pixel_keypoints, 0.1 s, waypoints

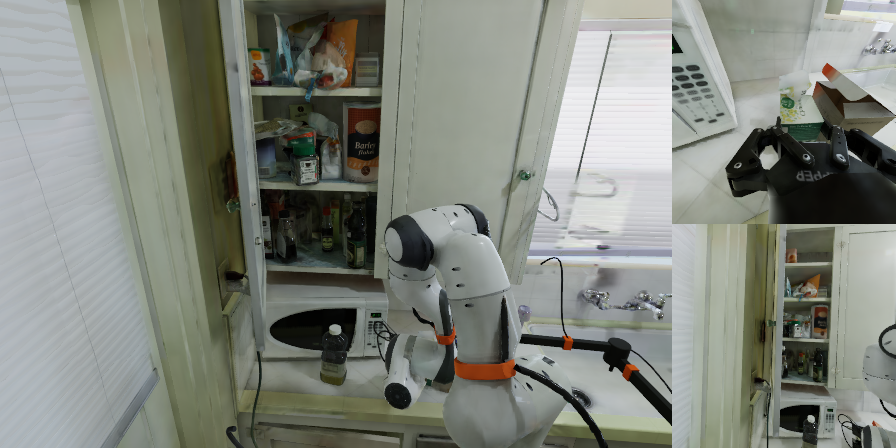R 289 449 1227, 39 7 92, 91 13 -40, 67. Camera 978, 0 -93 -37

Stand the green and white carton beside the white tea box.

R575716512575698505589703518
